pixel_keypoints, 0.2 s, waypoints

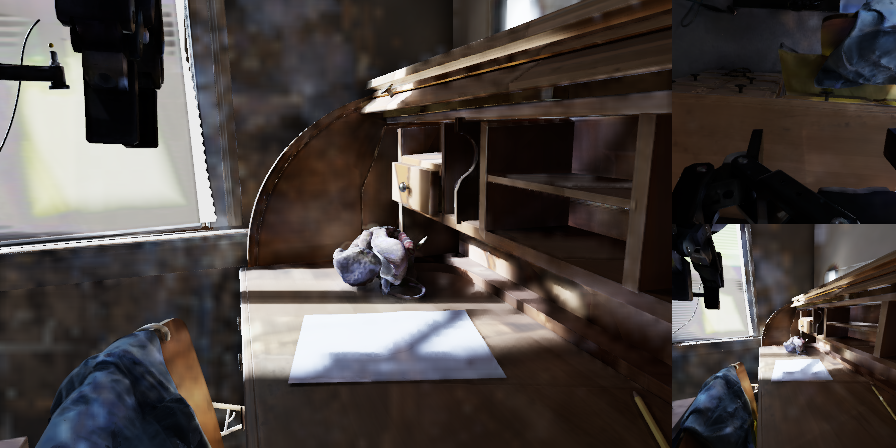R -115 -42 256, -2 99 13, -26 -13 96, 83. Camera 322, -5 -98 -21

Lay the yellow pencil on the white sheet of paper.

R310102524
